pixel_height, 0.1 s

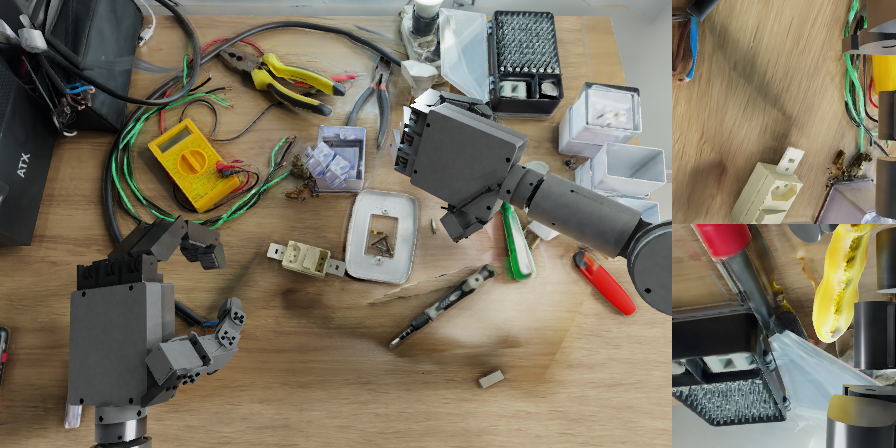R 151 560 306, 40 73 56, 62 23 -75, 13, tips -59 -77 127, -63 -102 126, -33 -103 110, -5 -90 65. L -137 504 108, 60 75 27, -46 5 89, 36, tips -58 86 125, -61 127 121, -39 153 127, -11 105 32. Camera 619, -2 94 33, 100 2 0

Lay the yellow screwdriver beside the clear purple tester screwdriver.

R448159067489504520498t500501501i500500500m500500500r500500499 L210282121511506518501t500501499i500499500m500499500r500500500
